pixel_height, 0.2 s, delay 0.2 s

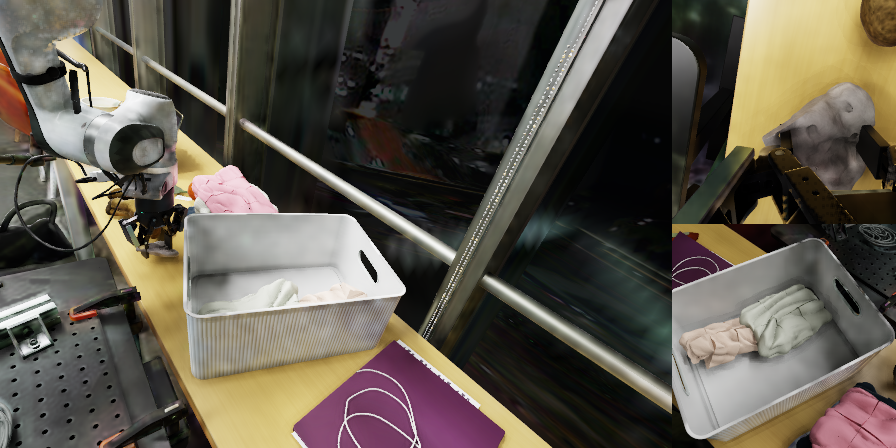R -310 515 638, 0 100 -2, 57 2 82, 51. Camera 548, 11 49 86, 98 -21 0

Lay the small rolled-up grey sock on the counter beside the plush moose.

R158250025502501499461
